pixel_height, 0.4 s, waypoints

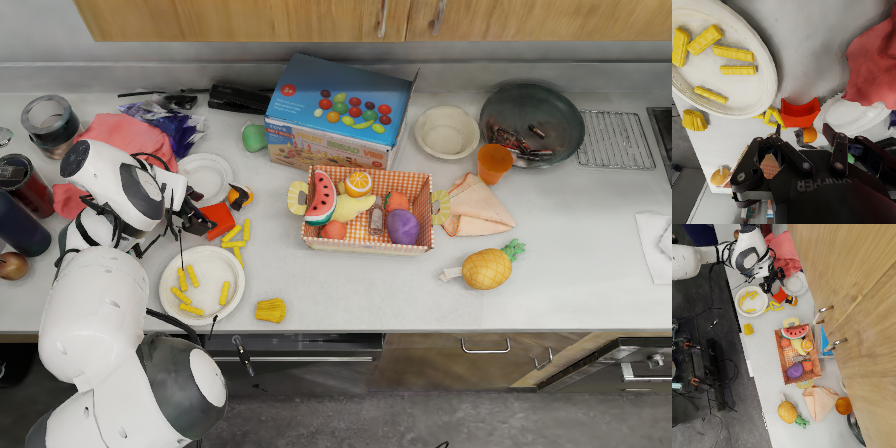R -281 1011 547, 39 90 20, -47 1 88, 75. Camera 1073, 0 89 46, 100 0 0

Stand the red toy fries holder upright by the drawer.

R215217030500501502513
